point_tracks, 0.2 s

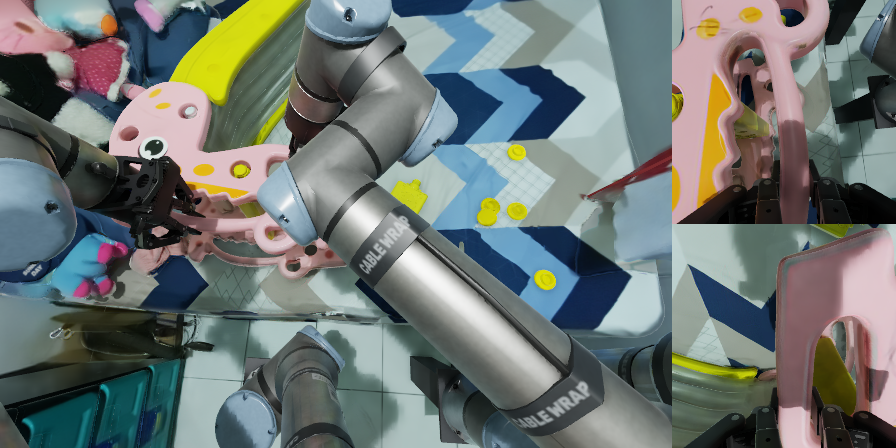R -80 -136 549, -31 23 92, -17 94 -29, 30. L -256 0 509, 29 32 90, -14 95 -29, 27. Camera 810, -3 -30 -95
0: (308.6, 119.4, 0.439)
1: (298.0, 143.7, 0.557)
2: (292.5, 166.0, 0.542)
10: (133.2, 196.9, 0.400)
11: (191.6, 236.1, 0.502)
12: (198.9, 211.8, 0.516)

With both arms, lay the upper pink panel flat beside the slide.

0: (308.6, 118.3, 0.436)
1: (296.3, 149.5, 0.549)
2: (294.1, 158.5, 0.543)
10: (131.0, 195.6, 0.397)
11: (192.4, 228.2, 0.502)
12: (195.6, 217.7, 0.508)
